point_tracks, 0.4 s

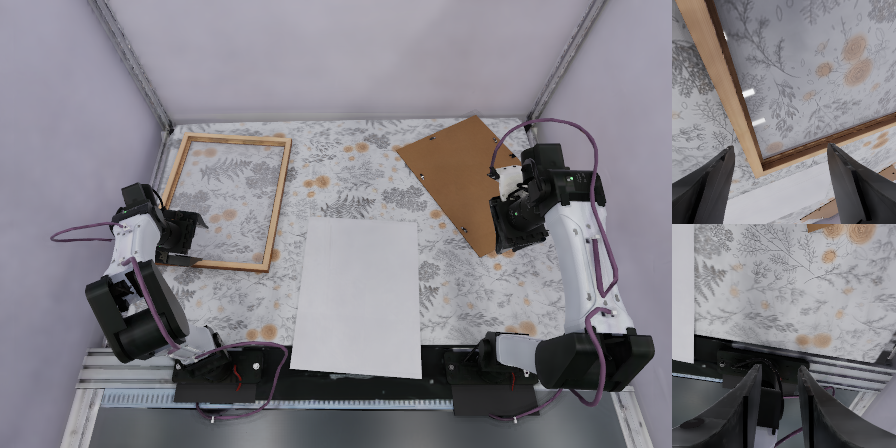R 348 43 817, -3 27 96, 98 -17 8, 28. L -339 46 984, 3 18 98, 13 -98 17, 72. Camera 959, -2 -49 -87
0: (536.7, 230.1, 0.701)
1: (495.1, 247.0, 0.815)
2: (517.4, 242.8, 0.819)
10: (177.7, 235.3, 0.866)
11: (201.9, 224.4, 0.992)
12: (194.7, 261.2, 0.976)

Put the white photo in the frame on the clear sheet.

0: (536.8, 230.2, 0.701)
1: (495.1, 247.1, 0.815)
2: (517.5, 242.9, 0.819)
10: (229.2, 250.1, 0.830)
11: (257.7, 252.9, 0.949)
12: (233.6, 272.2, 0.939)
